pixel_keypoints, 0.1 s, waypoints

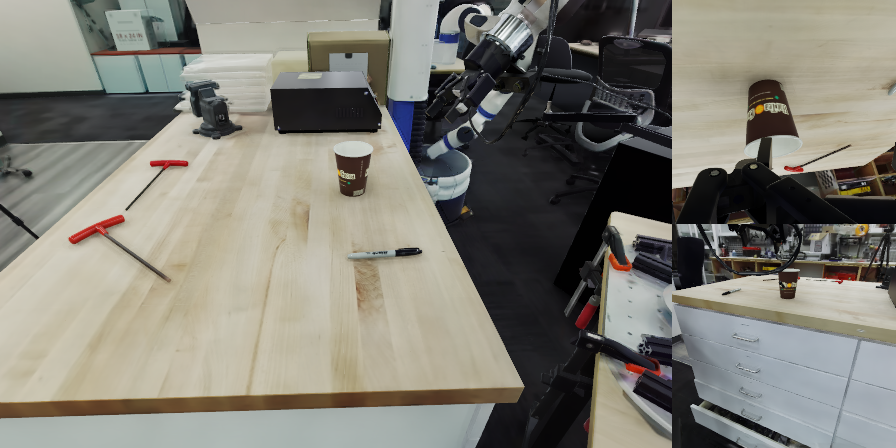R 213 -221 737, -64 74 21, 17 40 -90, 88. Camera 408, -1 -83 -56

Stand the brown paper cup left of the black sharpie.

R612305607564359582586372599
